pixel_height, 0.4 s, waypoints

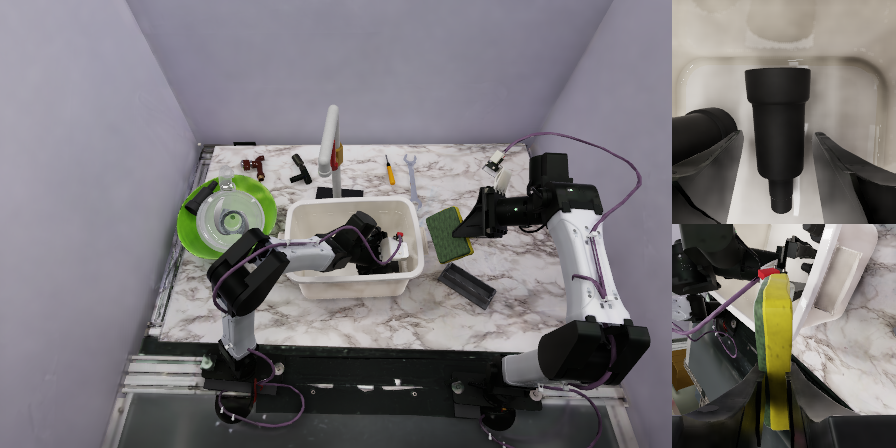R 249 694 413, -76 57 32, 65 69 32, 13. L 96 935 452, 72 67 15, 6 15 -99, 58. Camera 974, -2 85 53, 100 3 0

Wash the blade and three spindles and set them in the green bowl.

R460231279500500500487 L379264038498500501459
